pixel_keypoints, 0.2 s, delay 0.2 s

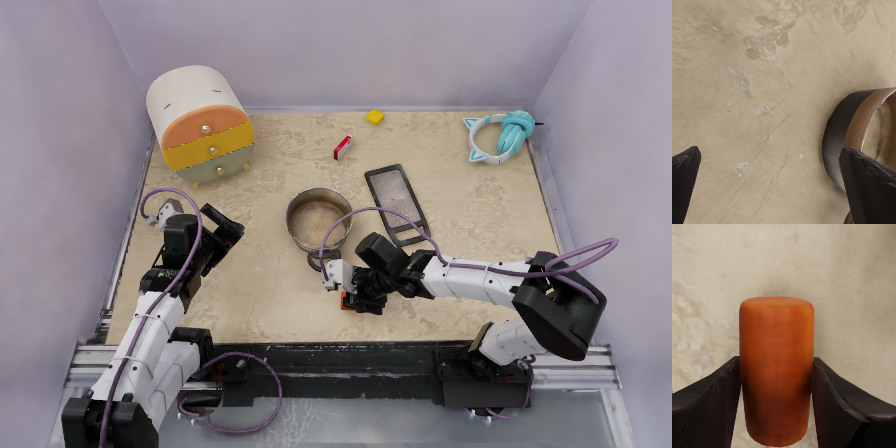R 50 175 964, -58 38 72, 1 -88 47, 43. L -251 36 950, 1 -38 93, 68 -68 -28, 90. Camera 974, 0 -47 -88

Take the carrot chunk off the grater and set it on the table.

R555595511520622518519609497 L375560500
